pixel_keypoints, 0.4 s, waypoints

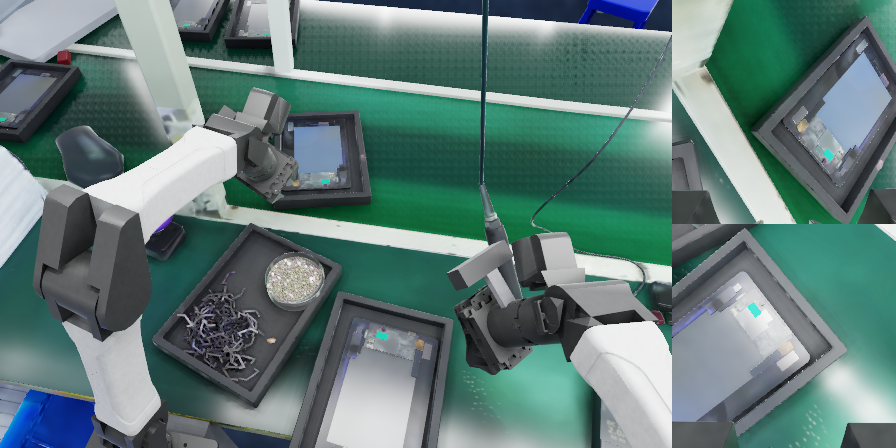R 209 197 655, -36 30 88, 80 -39 46, 20. L -94 -71 843, -2 4 100, 58 -82 4, 34. Camera 771, 0 -60 -80

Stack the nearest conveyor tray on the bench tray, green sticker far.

R807733459707727457725715462 L476415582479424573476462563
